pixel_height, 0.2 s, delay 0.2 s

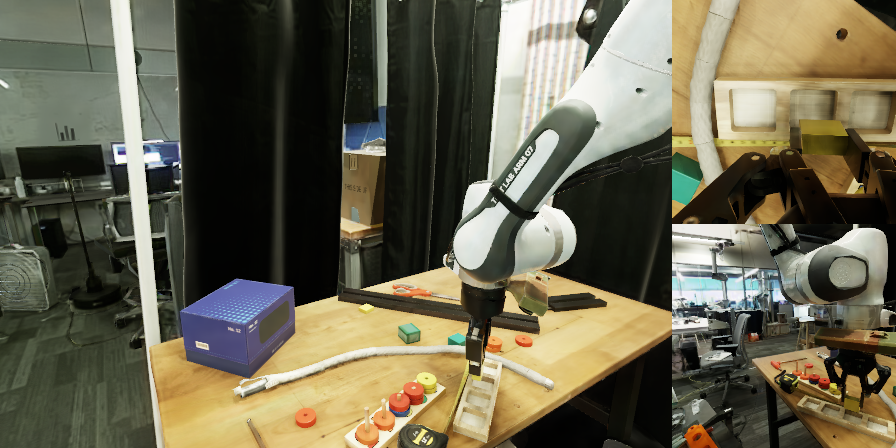R 252 434 622, 0 100 0, -49 0 -87, 32. Camera 486, -1 24 97, 100 3 0

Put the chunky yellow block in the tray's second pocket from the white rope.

R481366048501498499468
